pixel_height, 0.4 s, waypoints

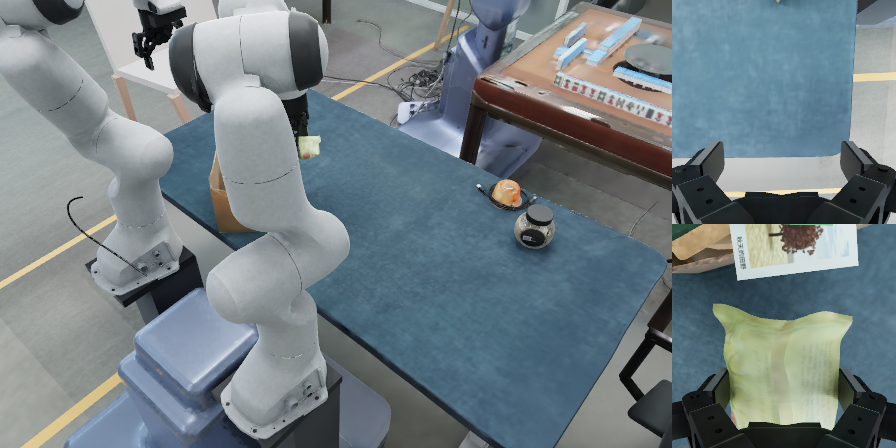R -90 797 1119, 12 99 -1, 21 -1 98, 76. L -461 680 1340, 0 100 0, -68 0 -74, 85. Camera 998, 0 69 72, 100 0 0

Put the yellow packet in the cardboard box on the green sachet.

R257139203499494494500 L166061317
